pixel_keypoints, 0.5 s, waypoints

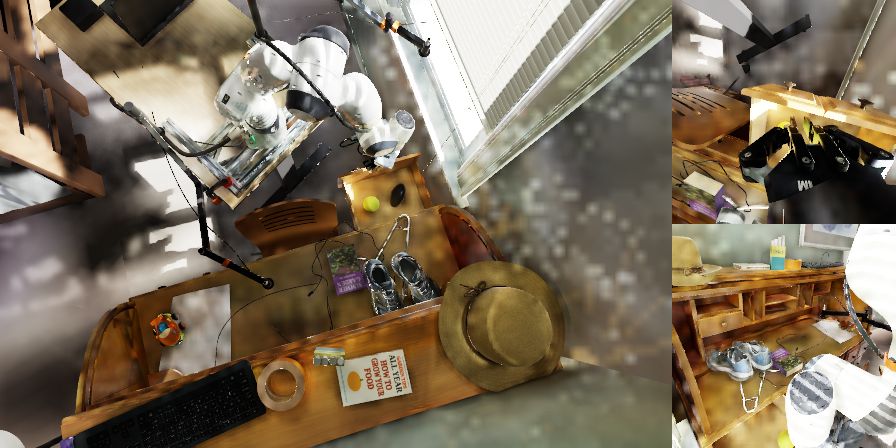R 145 -217 1542, -21 32 92, 86 -39 33, 21. Camera 1642, 0 -18 -98

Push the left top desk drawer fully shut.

R536364543528401527532399525
